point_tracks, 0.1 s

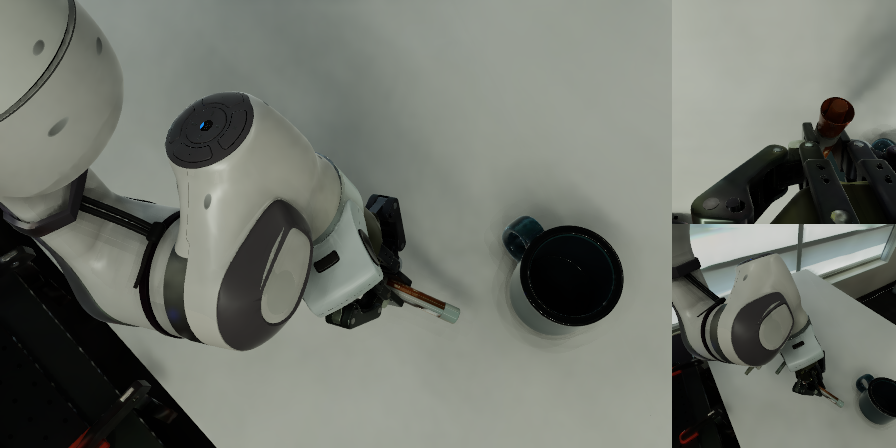R 58 65 933, 43 39 81, 34 -90 25, 17. Camera 1002, 0 -28 -96
0: (342.2, 243.4, 0.836)
1: (387.4, 305.6, 0.929)
2: (399.5, 271.6, 0.938)

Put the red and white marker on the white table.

0: (319.1, 253.3, 0.877)
1: (375.6, 306.1, 0.966)
2: (382.0, 288.2, 0.971)
